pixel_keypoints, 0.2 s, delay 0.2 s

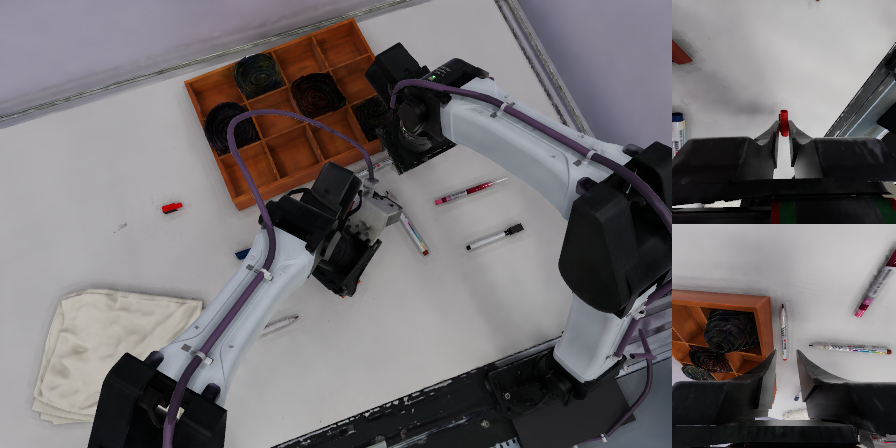R 100 -119 752, 10 3 99, 44 89 -7, 32. L 20 98 712, 44 32 84, 67 52 -54, 13. Camera 755, 0 -27 -96

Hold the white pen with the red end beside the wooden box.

R552384509544386508558422508 L427597488496630441490620440
